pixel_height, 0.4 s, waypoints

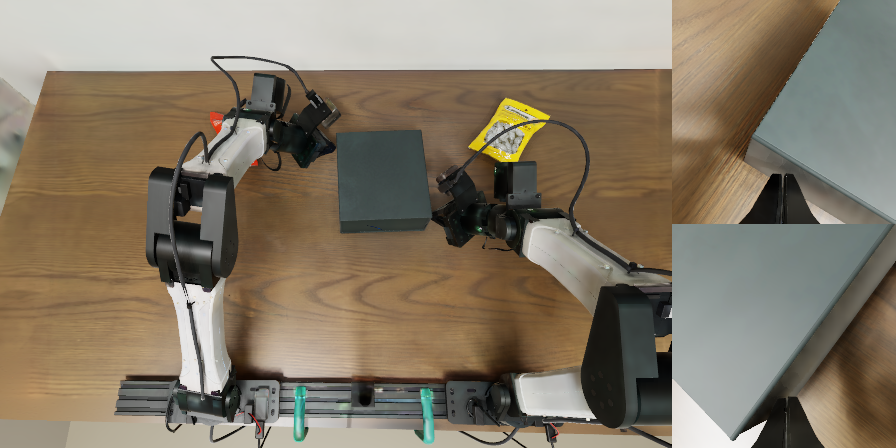R 188 729 277, -53 77 36, 74 22 63, 0. L -24 726 435, 71 67 22, 49 -24 -84, 0. Camera 794, -2 94 34, 100 2 0

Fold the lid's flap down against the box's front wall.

R452211075500501500500 L316147077499500500500
